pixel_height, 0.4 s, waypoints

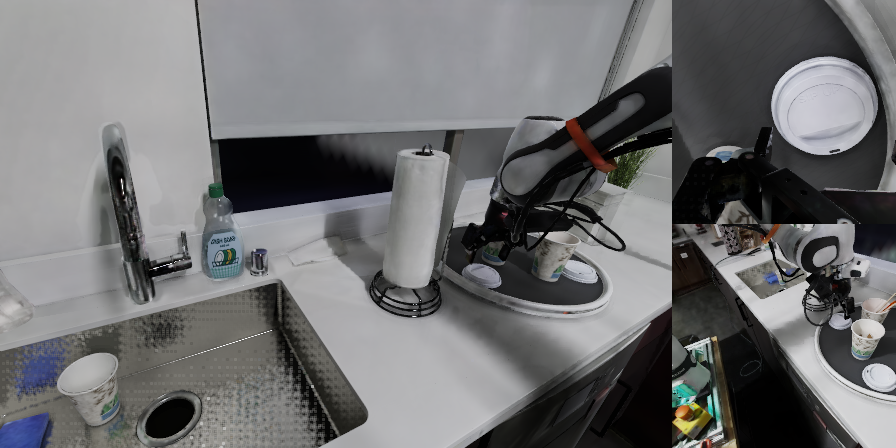R 385 392 685, -3 99 13, -98 0 -20, 88. Camera 461, 2 42 91, 100 -5 0

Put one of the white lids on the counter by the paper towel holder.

R482273033500500500500
